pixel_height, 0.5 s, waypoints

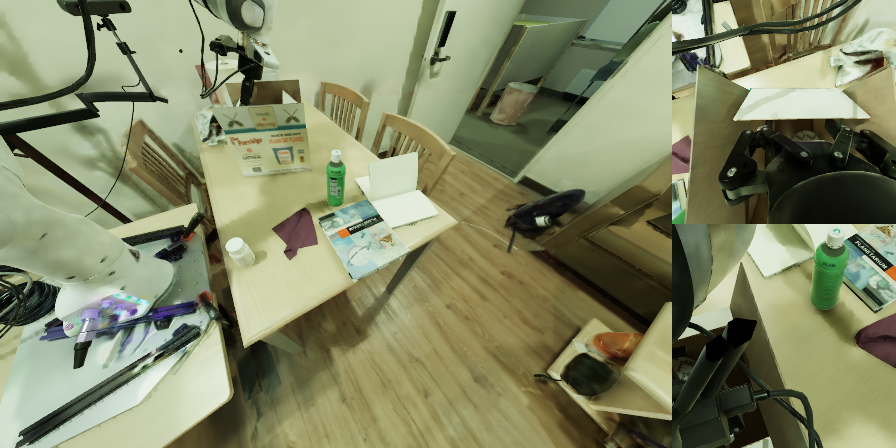R -338 287 773, -45 89 -8, -18 0 98, 88. Camera 517, 1 78 62, 100 -1 0

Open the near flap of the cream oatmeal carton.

R224101260500500500500
